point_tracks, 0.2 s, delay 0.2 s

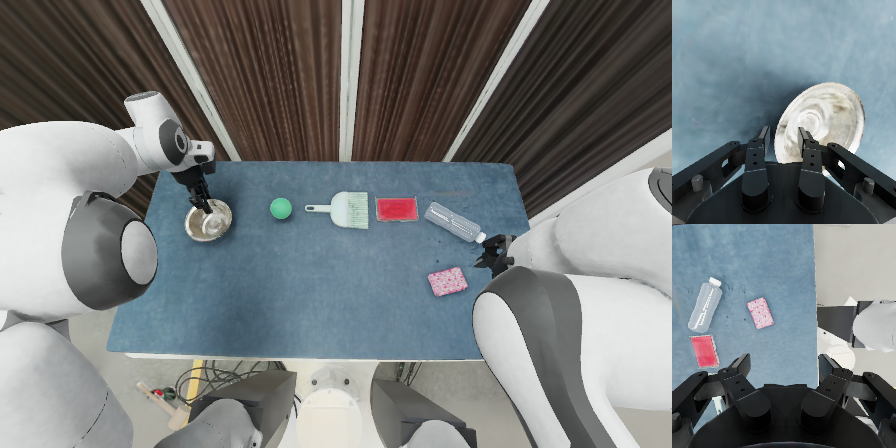R 259 117 493, 1 41 91, -9 91 -40, 85. L -389 -60 850, 9 65 75, 26 71 -65, 36. Camera 800, -1 -38 -92
0: (525.0, 273.8, 0.384)
1: (480.1, 261.6, 0.514)
2: (487.3, 321.9, 0.472)
10: (188.4, 172.8, 0.760)
11: (207.1, 210.4, 0.832)
12: (207.8, 198.1, 0.868)

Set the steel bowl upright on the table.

10: (190.2, 175.3, 0.766)
11: (209.1, 208.1, 0.851)
12: (209.4, 203.6, 0.864)
